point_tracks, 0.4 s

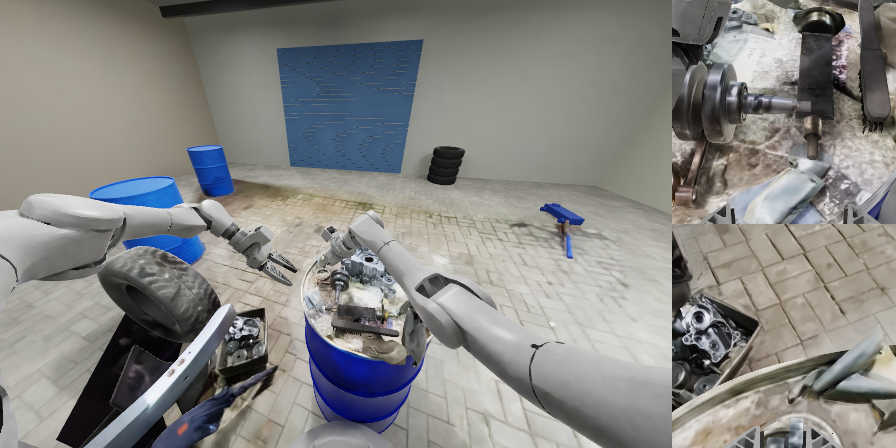R -59 178 858, -44 48 76, 69 -38 62, 19. L -163 189 705, 69 65 32, -9 51 -85, 54. Base. Camera 669, 0 -86 -51
0: (334.2, 254.5, 0.766)
1: (319.4, 266.3, 0.846)
2: (325.8, 261.9, 0.870)
10: (264.4, 256.3, 0.667)
11: (288.0, 283.9, 0.673)
12: (293.9, 268.8, 0.736)
base: (0.000, 0.000, 0.000)

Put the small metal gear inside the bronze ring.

0: (334.5, 257.8, 0.777)
1: (320.5, 268.7, 0.859)
2: (325.5, 265.1, 0.879)
10: (264.5, 256.3, 0.667)
11: (287.9, 284.2, 0.672)
12: (294.0, 268.6, 0.737)
